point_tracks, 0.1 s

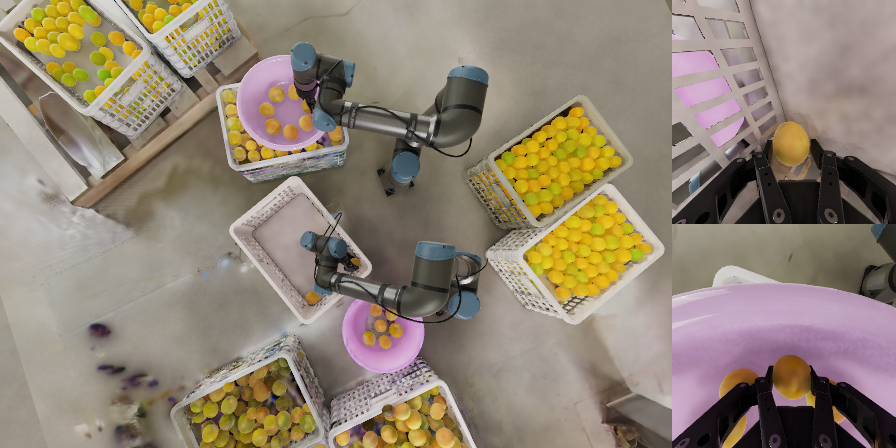R -104 -465 1195, -1 8 100, 53 85 -6, 52. L 84 182 1422, 62 39 68, -30 -68 67, 60. Camera 1473, 1 -8 -100
0: (306.5, 89.0, 1.076)
1: (304.5, 97.4, 1.198)
2: (314.1, 112.6, 1.193)
10: (338.2, 254.8, 1.341)
11: (351.3, 256.7, 1.449)
12: (357.1, 269.9, 1.396)

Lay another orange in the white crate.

0: (306.3, 88.4, 1.071)
1: (306.8, 101.0, 1.191)
2: (311.2, 107.9, 1.189)
10: (338.2, 254.9, 1.341)
11: (351.3, 256.7, 1.449)
12: (357.1, 269.9, 1.396)
